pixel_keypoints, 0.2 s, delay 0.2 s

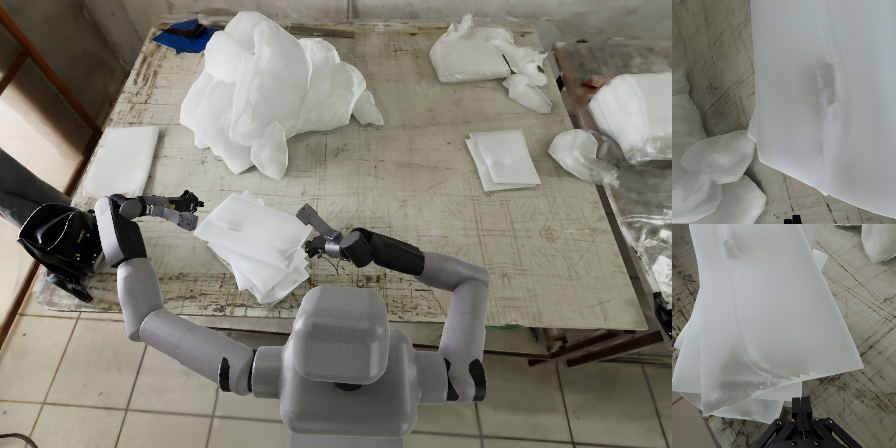R -86 62 1132, -54 1 84, 65 -64 42, 0. L -447 -66 1209, 46 -8 88, -29 93 24, 0. Camera 1253, -1 -49 -87

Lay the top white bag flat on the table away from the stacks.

R487538539467539536472534536 L344484533372486530373478530
